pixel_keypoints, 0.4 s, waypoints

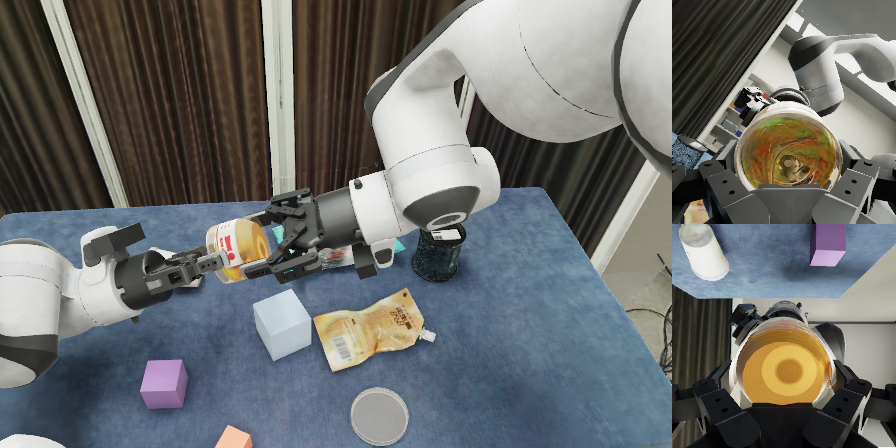R -119 30 681, -95 28 13, 10 69 -72, 81. L -142 37 686, 94 -31 -13, -8 18 -98, 81. Camera 722, 3 -73 -68

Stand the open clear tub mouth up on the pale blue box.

R497498506414513484413561526 L317580498390549528402534471
